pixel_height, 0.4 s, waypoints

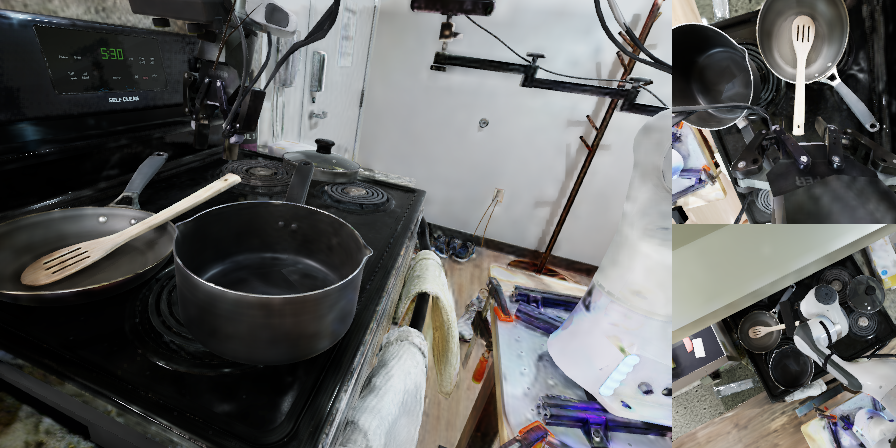R -160 147 511, -10 98 -14, -83 0 55, 60. Camera 295, 5 43 90, 99 -12 0

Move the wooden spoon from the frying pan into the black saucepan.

R209154139501507499499
